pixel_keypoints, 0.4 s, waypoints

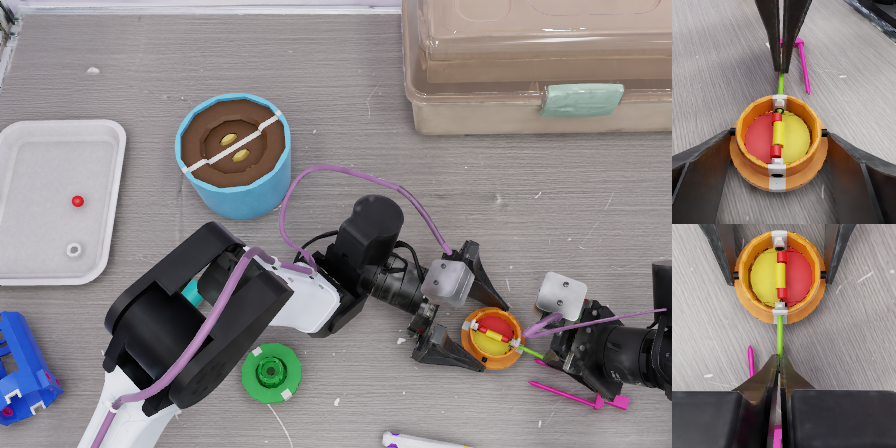R 250 153 820, -62 1 79, 44 -82 36, 3. L 182 131 851, 91 41 -12, -42 83 -37, 76. Camera 856, -4 -42 -90

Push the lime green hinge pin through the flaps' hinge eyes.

R812718501709704502715683500 L560600500639709503662617498
